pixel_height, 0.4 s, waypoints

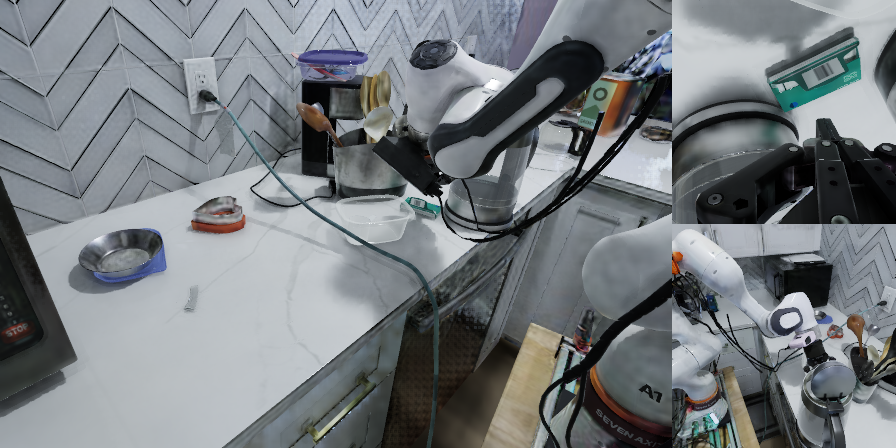R 229 363 790, 23 84 49, -62 -26 74, 0. Camera 454, 2 52 85, 100 -5 0

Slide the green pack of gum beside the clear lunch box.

R429186076500504497500
